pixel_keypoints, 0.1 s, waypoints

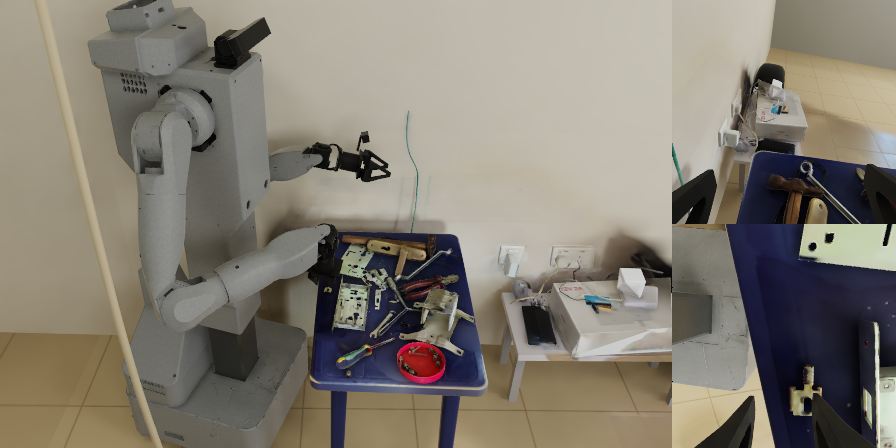R -37 176 1996, -2 64 76, 97 20 -14, 35. L 156 -170 2075, 98 20 8, 0 40 -92, 89. Camera 1302, 0 -83 -56

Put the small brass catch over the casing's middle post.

R490548495480582496501588495 L512407500551427502548411498
